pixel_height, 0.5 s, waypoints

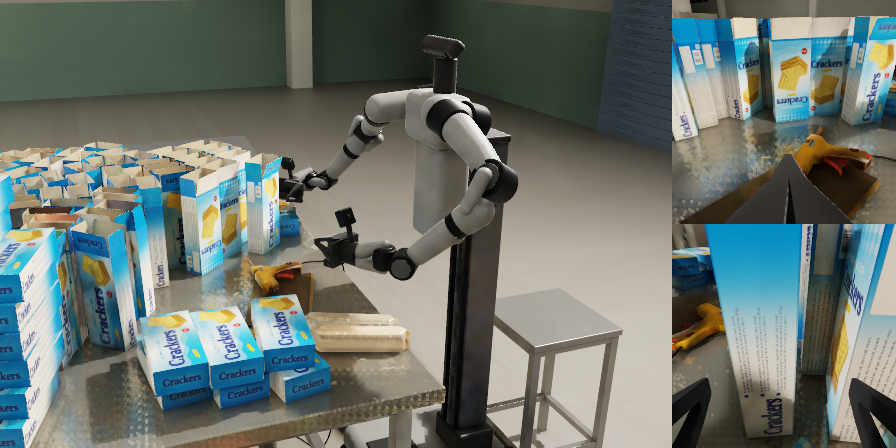R -200 732 2266, -44 8 -90, -90 0 44, 90. L -45 663 1681, -76 0 65, 65 1 76, 0. Camera 871, 0 34 94, 100 0 0

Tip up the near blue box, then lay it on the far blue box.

R274199140500497500501 L318242208500500500500
